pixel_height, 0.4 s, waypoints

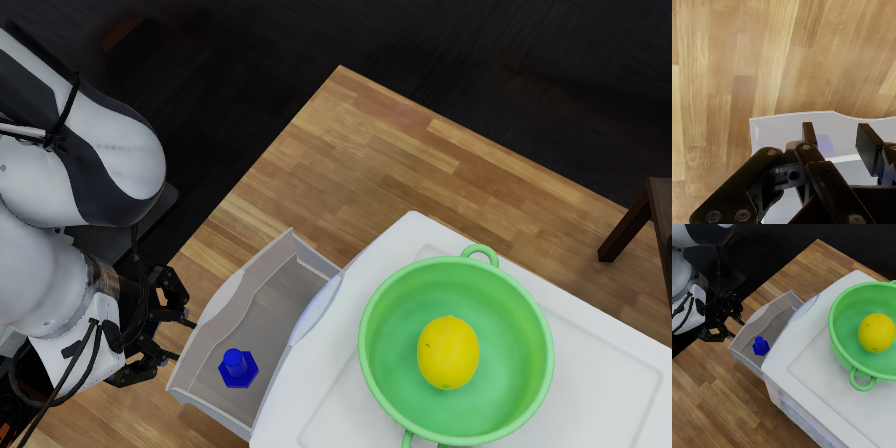R -184 752 254, 35 93 9, 34 -22 91, 37. Camera 873, 0 88 48, 100 0 0

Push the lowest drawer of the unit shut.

R235384107494504485501
